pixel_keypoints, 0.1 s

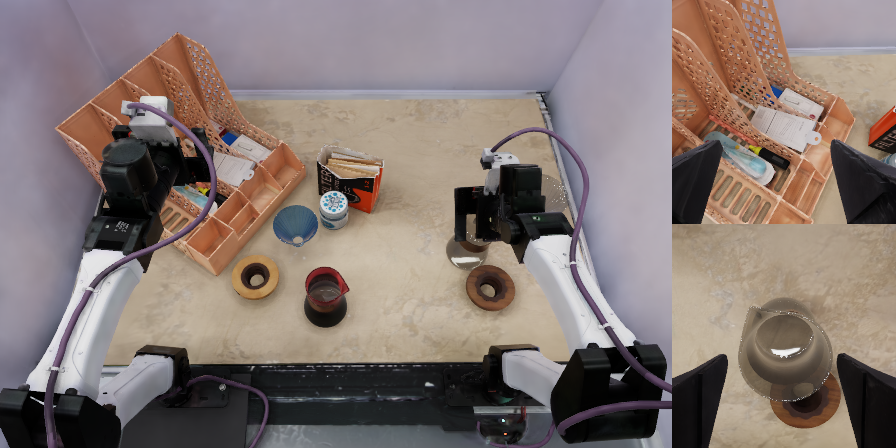R 290 3 948, -4 -18 98, 100 -5 3, 90. L -271 -135 840, 7 -73 68, 100 3 -6, 91. Camera 966, 0 -48 -88

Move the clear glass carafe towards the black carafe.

R664519523614503520670499520
